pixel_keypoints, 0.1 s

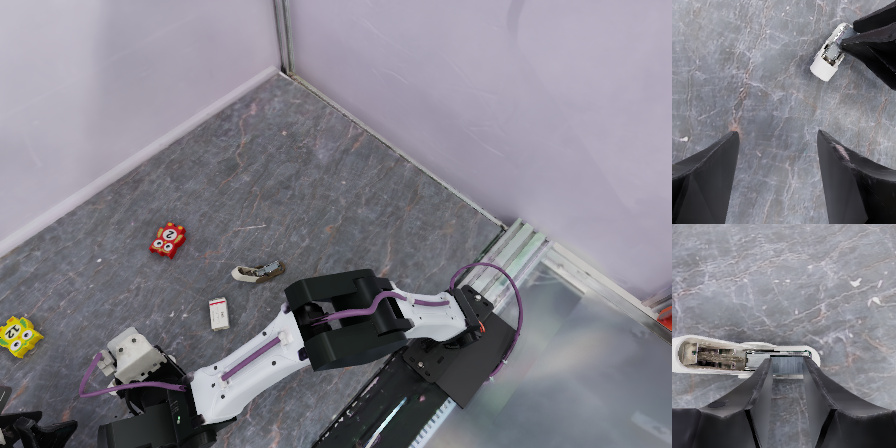R -308 245 734, -59 -36 72, 75 -57 33, 24. L -421 290 635, 23 -40 88, 97 15 -18, 58. Camera 805, 1 -50 -87

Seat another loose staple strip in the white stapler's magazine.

R344782505312721506331700503 L142886500240803499194783500
